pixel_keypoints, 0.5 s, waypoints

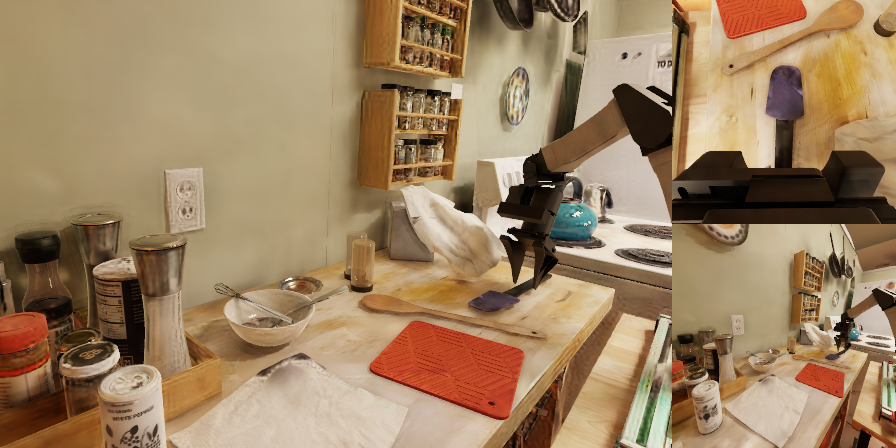R 414 124 878, -40 91 -12, -64 -18 74, 41. Camera 336, 3 -97 -23

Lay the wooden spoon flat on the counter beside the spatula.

R707465459701548466676540465
